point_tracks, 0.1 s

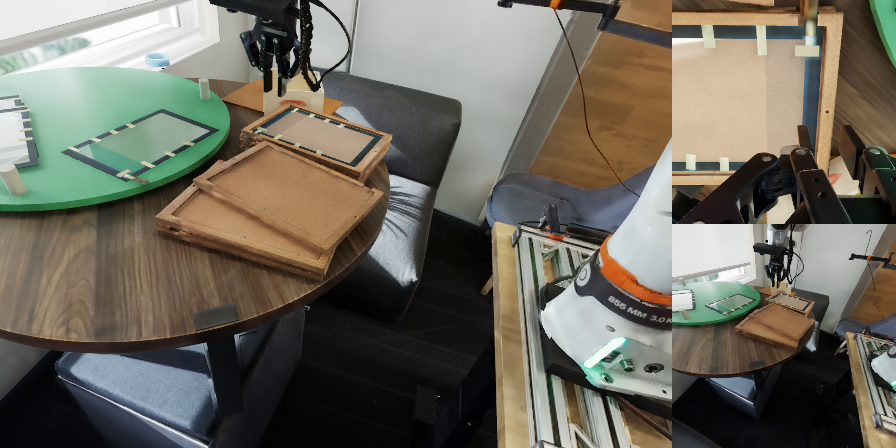R -117 -263 729, -11 74 67, -90 -36 26, 28. Camera 391, 12 -76 -65
0: (275.3, 18.5, 0.649)
1: (286.0, 90.4, 0.723)
2: (264.7, 83.8, 0.735)

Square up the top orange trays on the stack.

0: (272.0, 22.0, 0.655)
1: (282.1, 93.7, 0.726)
2: (261.1, 86.9, 0.739)
